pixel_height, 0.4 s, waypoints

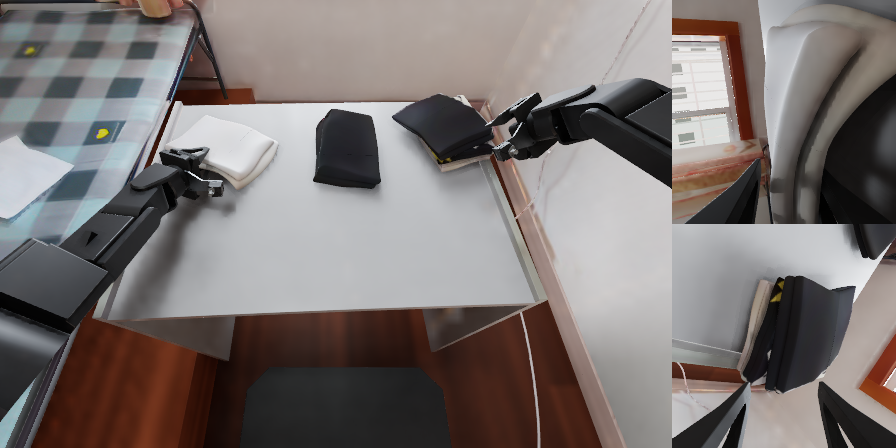R 338 450 476, -31 79 53, -53 -61 58, 53. L -301 519 478, 32 33 89, -11 94 -31, 39. Base. Camera 572, 0 86 50, 100 0 0

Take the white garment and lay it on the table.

R496136120500500500501 L206162052500500500501 B500500500
